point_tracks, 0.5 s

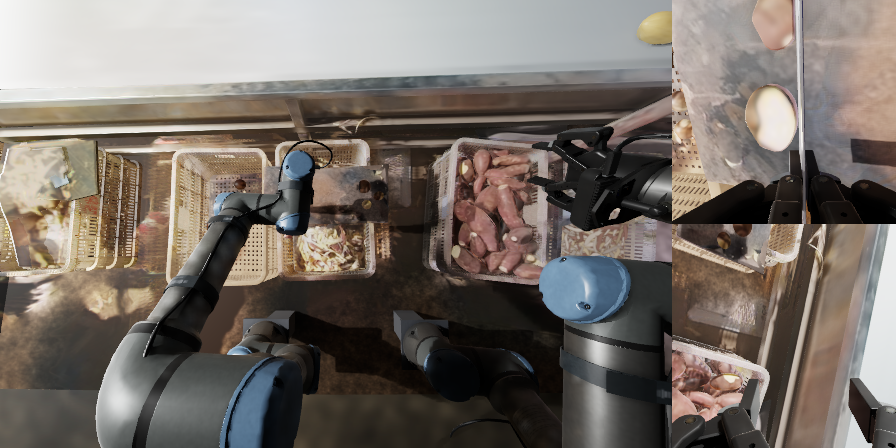R 385 -117 469, -23 -42 88, -24 -85 -47, 62. L -154 -64 866, -22 24 95, 97 6 22, 4. Camera 1171, -3 -12 -99
0: (614.2, 179.0, 0.363)
1: (534.1, 183.1, 0.488)
2: (540.1, 141.4, 0.449)
10: (294.8, 194.0, 0.753)
11: (296.0, 206.2, 0.869)
12: (289.1, 205.7, 0.864)

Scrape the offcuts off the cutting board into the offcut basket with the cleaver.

0: (614.1, 179.0, 0.363)
1: (534.0, 183.0, 0.488)
2: (540.0, 141.4, 0.450)
10: (283.5, 194.4, 0.753)
11: (285.6, 206.5, 0.869)
12: (279.8, 206.1, 0.864)
